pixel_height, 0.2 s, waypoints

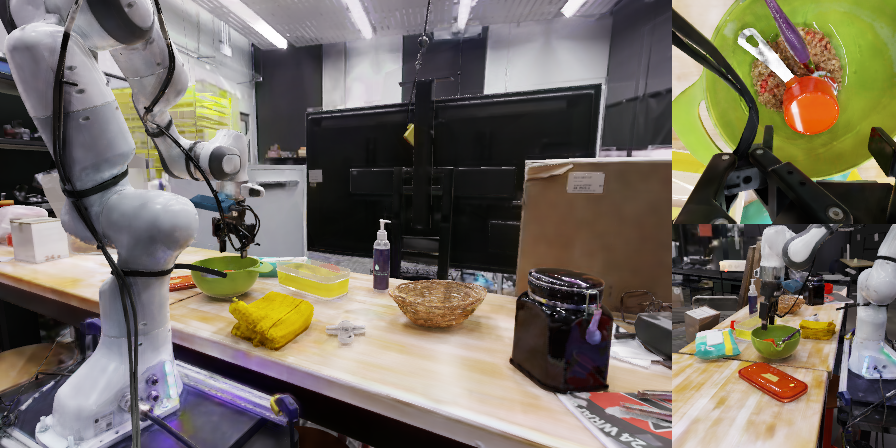R -299 231 998, -5 99 9, -87 -9 48, 79. Camera 340, 0 14 99, 100 0 0

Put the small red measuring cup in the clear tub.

R233263082503506496501
